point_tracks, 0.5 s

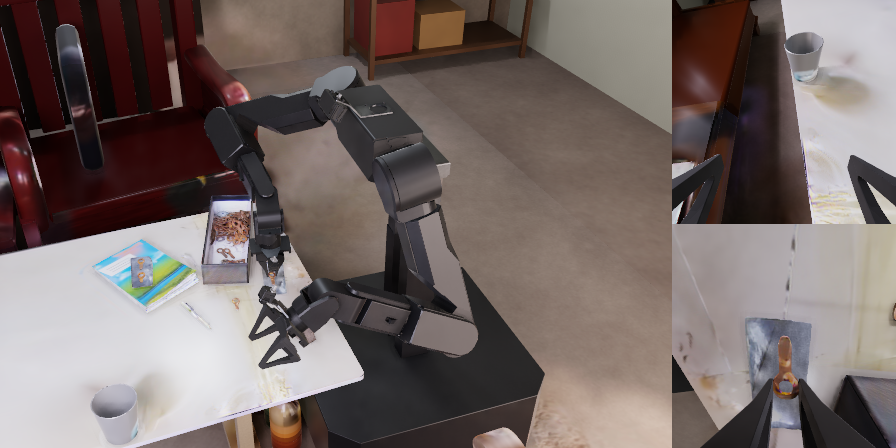R -169 126 1889, 0 84 55, -99 9 -14, 19. L -155 253 1455, -78 62 2, -30 -41 86, 99. Base. Camera 1214, 0 -83 -56
0: (269.4, 234.0, 1.823)
1: (279.0, 271.2, 1.892)
2: (264.0, 272.6, 1.886)
10: (305.7, 312.3, 1.453)
11: (253.6, 333.3, 1.507)
12: (265.8, 366.1, 1.404)
base: (0.000, 0.000, 0.000)

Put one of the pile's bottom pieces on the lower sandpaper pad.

0: (269.6, 238.4, 1.832)
1: (278.3, 275.2, 1.901)
2: (265.6, 276.4, 1.897)
10: (305.8, 312.3, 1.453)
11: (253.6, 333.3, 1.507)
12: (265.7, 366.1, 1.404)
